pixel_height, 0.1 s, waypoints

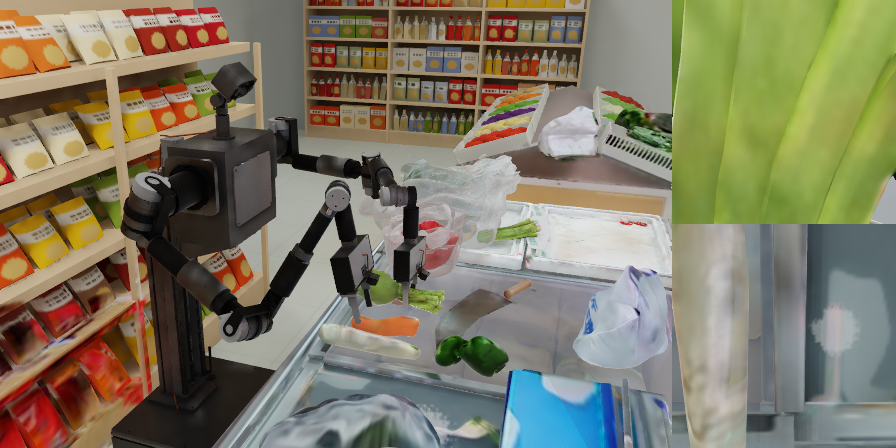R 64 719 1380, 20 98 -8, -34 0 -94, 81. L 202 811 1621, 1 100 -8, -40 -7 -91, 57. Base. Camera 877, 0 34 94, 100 0 0

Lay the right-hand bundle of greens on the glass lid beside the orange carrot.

R363310158500498500501 L400307050499501502493 B500500499
